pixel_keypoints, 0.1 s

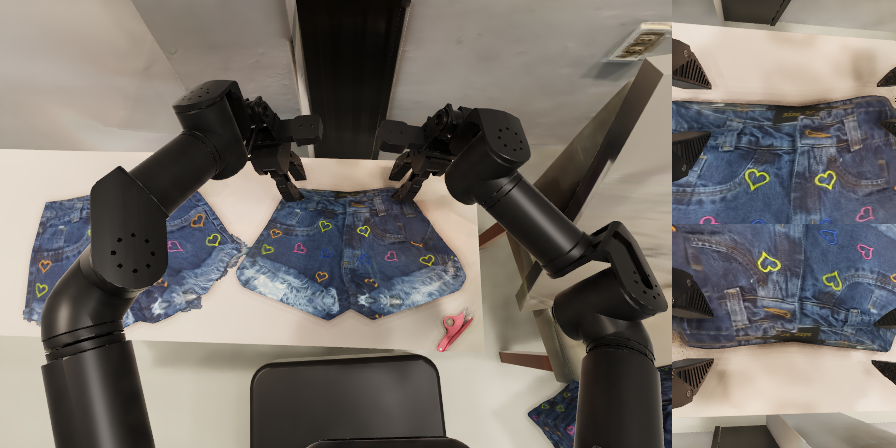R 134 -82 924, -29 36 88, -3 -93 37, 39. L -83 -82 927, 27 37 89, -6 93 -37, 41. Camera 913, 0 -26 -97

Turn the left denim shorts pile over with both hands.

R587405502563466500559426503 L441402499462464497465423500
